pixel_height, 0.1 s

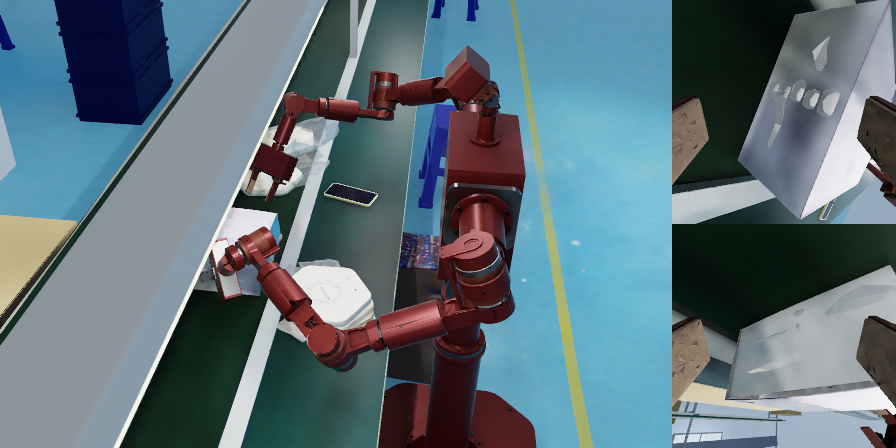R -227 1192 1903, -38 82 -42, 75 1 -66, 74. L -296 1184 1494, -27 70 65, -27 -71 65, 74. Camera 1300, 0 56 83, 100 0 0

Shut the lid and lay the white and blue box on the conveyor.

done
